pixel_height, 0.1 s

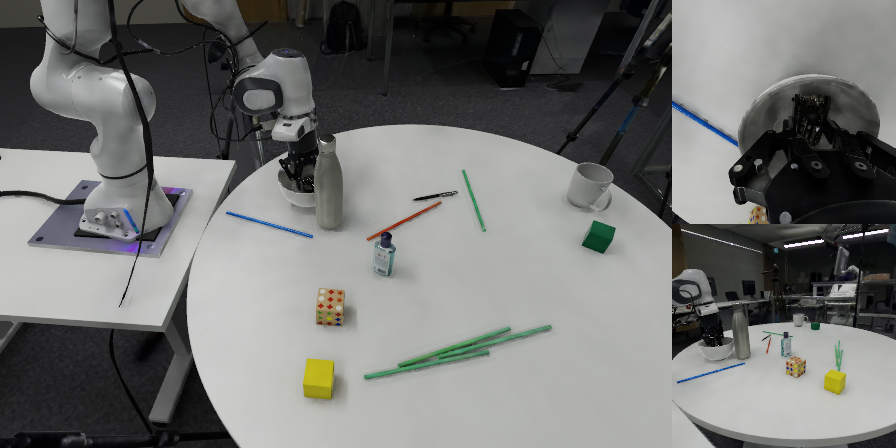R -71 691 873, 9 99 -11, 91 -3 42, 44. Camera 736, 0 69 72, 100 0 0

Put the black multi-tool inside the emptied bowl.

R307188036498500503513
